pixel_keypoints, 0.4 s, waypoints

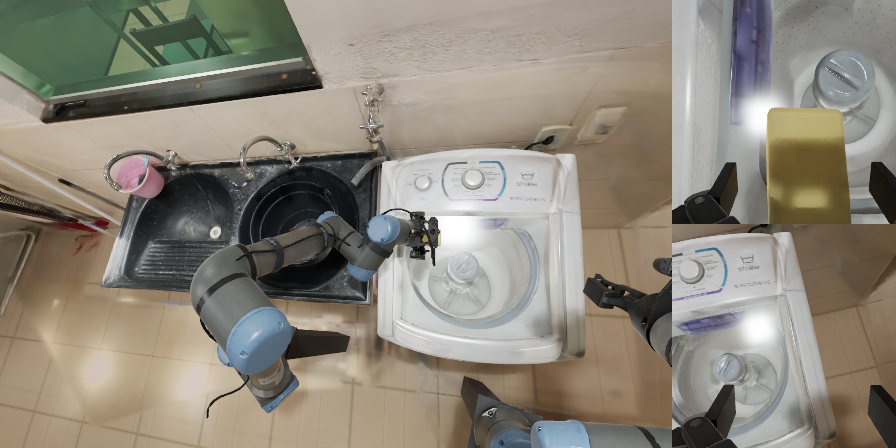R 496 106 563, 37 -19 91, 92 21 -33, 87. L 296 42 1082, 59 10 80, -2 99 -10, 87. Camera 1120, -28 -31 -91

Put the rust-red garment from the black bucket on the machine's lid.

L574513484589541486589495485
